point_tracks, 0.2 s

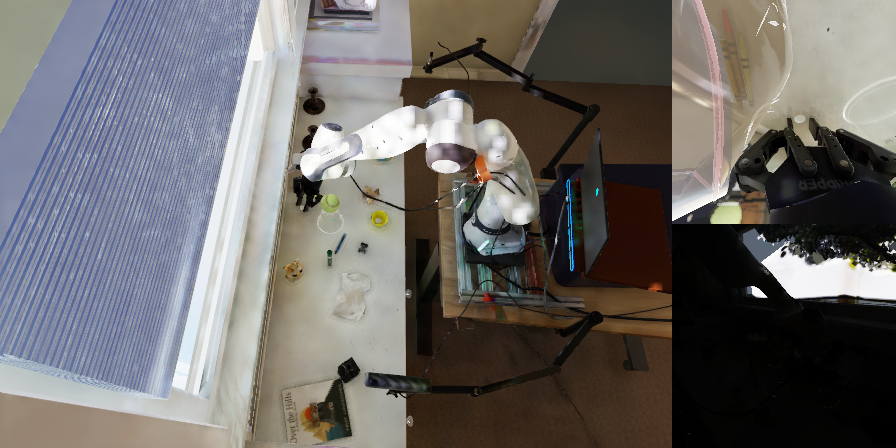R -124 -68 1580, -33 70 64, 71 62 -32, 34. Camera 1394, 0 -46 -89
0: (311.9, 180.6, 1.504)
1: (297.3, 201.1, 1.589)
2: (307.4, 210.1, 1.571)

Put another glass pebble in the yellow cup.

0: (312.0, 181.3, 1.507)
1: (297.3, 201.7, 1.592)
2: (307.4, 210.6, 1.575)
